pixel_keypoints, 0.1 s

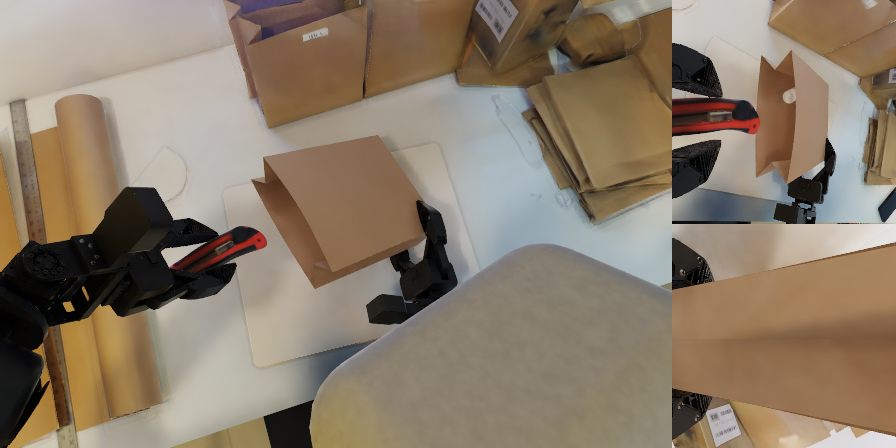R 131 -19 868, -17 -84 51, 49 -52 -70, 68. L -155 38 638, 50 -10 86, 54 81 -23, 44. Camera 909, 0 -27 -96

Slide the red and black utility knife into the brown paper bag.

R588571500563494484578473517 L314563505392550511385532496
